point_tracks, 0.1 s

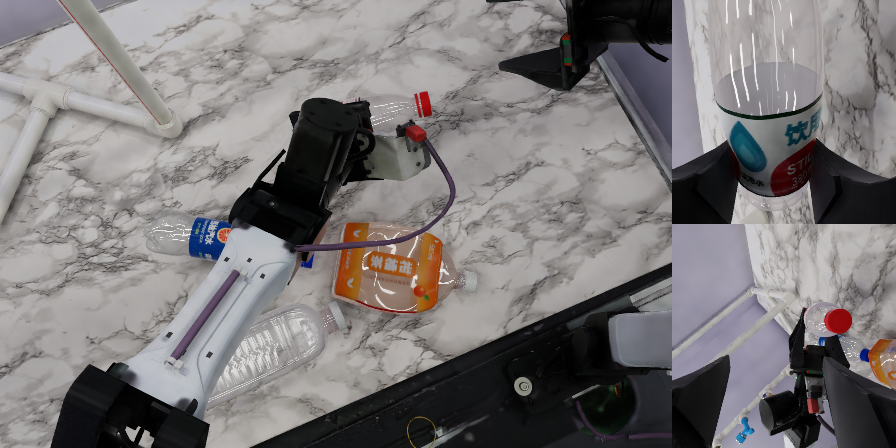R 191 -217 612, -67 -25 70, 31 76 57, 75. L -9 -130 736, 32 -56 76, 27 82 50, 49. Camera 777, 0 -24 -97
0: (618.5, 29.6, 0.528)
1: (501.7, -13.5, 0.586)
2: (513.2, 68.4, 0.639)
10: (295.6, 171.1, 0.645)
11: (336.6, 150.2, 0.753)
12: (322.2, 102.9, 0.719)

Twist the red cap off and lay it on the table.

0: (617.1, 22.4, 0.510)
1: (488.2, -1.1, 0.573)
2: (497.5, 90.1, 0.597)
10: (295.9, 152.6, 0.629)
11: (346.0, 90.3, 0.690)
12: (337.0, 73.8, 0.673)
